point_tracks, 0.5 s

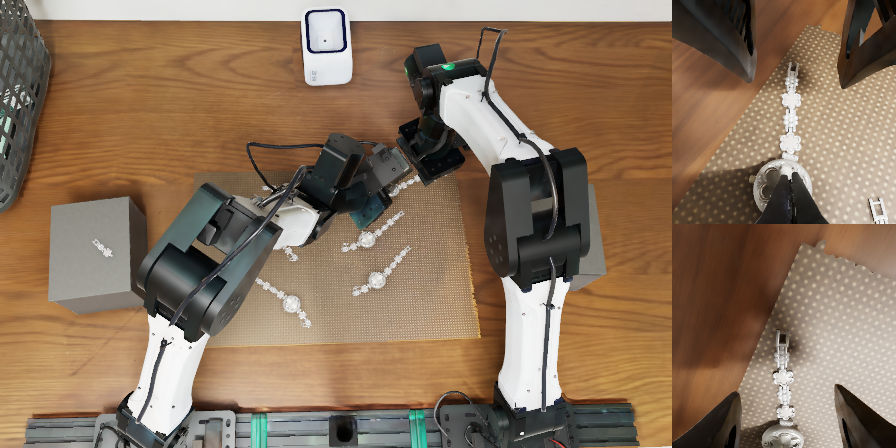R 147 -93 969, -3 38 93, 47 82 -32, 43. L 90 -60 969, 67 -13 73, 51 80 -32, 1. Camera 903, 3 -36 -93
0: (434.9, 133.4, 0.858)
1: (412.3, 155.5, 0.979)
2: (431.3, 184.7, 0.959)
10: (341.8, 195.9, 0.881)
11: (391.4, 194.0, 0.966)
12: (384.8, 184.5, 0.972)

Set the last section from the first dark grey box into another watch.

0: (434.9, 131.2, 0.855)
1: (412.0, 152.9, 0.977)
2: (431.2, 182.5, 0.957)
10: (345.3, 190.5, 0.869)
11: (396.0, 187.0, 0.952)
12: (389.3, 177.4, 0.958)
